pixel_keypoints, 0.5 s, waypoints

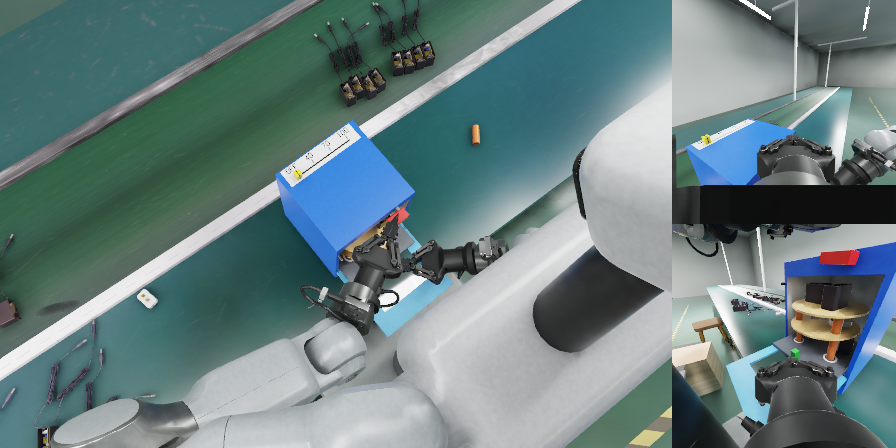R 114 94 1184, -91 13 40, -1 -96 29, 0. L 112 -13 1000, 39 -77 50, 92 39 -11, 0. Camera 1242, 1 -28 -96

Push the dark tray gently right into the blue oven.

R594547500540551503542537503 L537569500565493500555486500
